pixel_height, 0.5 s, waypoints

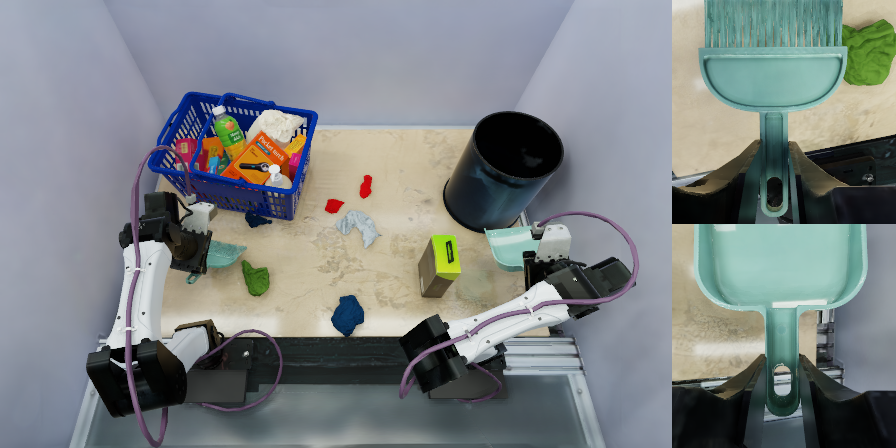R 443 780 291, 16 73 66, 97 -23 1, 26. L -322 835 343, 8 95 31, 98 -1 -22, 21. Camera 978, 1 88 48, 100 -1 0

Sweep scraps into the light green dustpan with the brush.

R524287128512496511475 L175262155514498498479
